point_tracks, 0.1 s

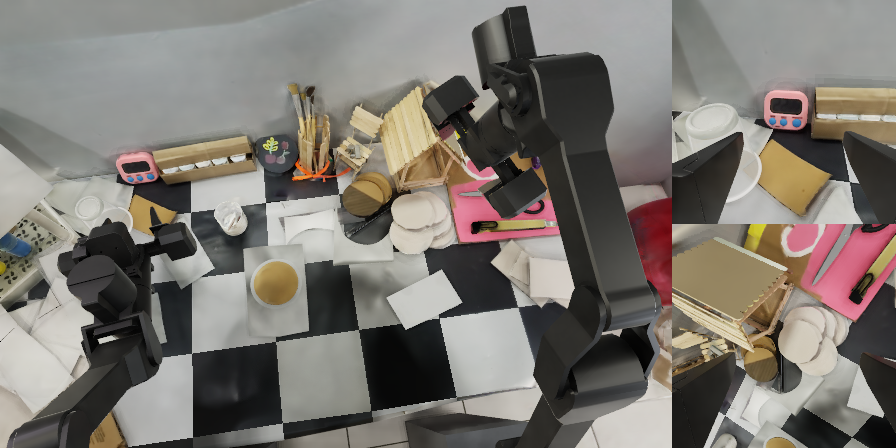R 184 -89 615, -2 11 99, 56 82 -8, 84. L -332 -7 697, -27 -75 60, 96 -26 11, 67. Camera 750, 0 -37 -93
0: (497.6, 135.0, 0.495)
1: (443.5, 132.0, 0.619)
2: (486.2, 191.4, 0.610)
10: (130.3, 281.2, 0.625)
11: (158.1, 212.6, 0.702)
12: (104.0, 226.8, 0.693)

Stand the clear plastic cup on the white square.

0: (497.4, 135.2, 0.496)
1: (443.0, 131.5, 0.619)
2: (486.2, 191.9, 0.611)
10: (105.0, 285.4, 0.640)
11: (120.6, 218.6, 0.718)
12: (68.2, 242.5, 0.702)
